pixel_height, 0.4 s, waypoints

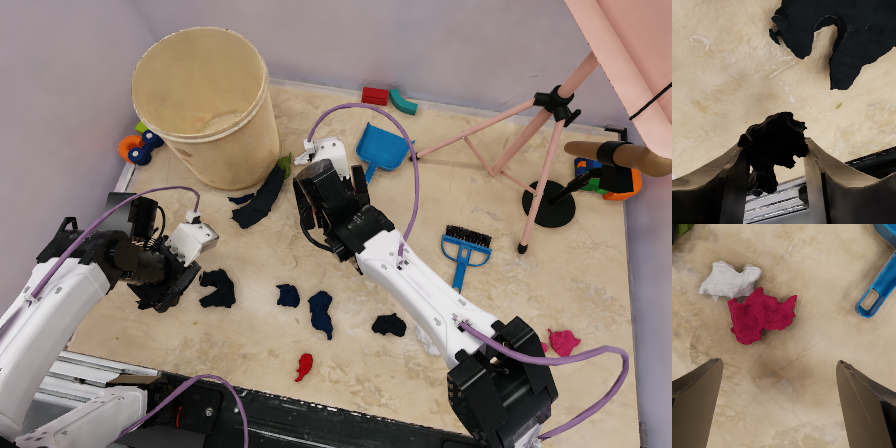R -8 680 279, -12 72 69, 98 -3 20, 82. L -318 690 105, 9 99 6, 76 -2 -65, 37. Camera 755, 0 94 33, 100 0 0

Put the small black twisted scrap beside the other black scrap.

R323193068508505505501 L174291040506501498496
